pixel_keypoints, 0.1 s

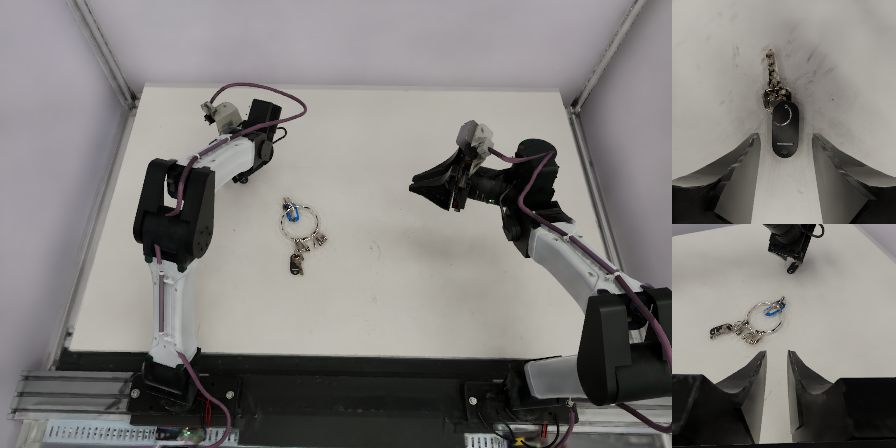R 145 -74 874, -93 -25 26, 35 -81 48, 12. L -224 -130 1131, -49 -8 87, 73 -58 35, 39. Camera 956, 0 -50 -87

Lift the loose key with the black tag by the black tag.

R649462500579446502584429499 L422419509416409510394431509
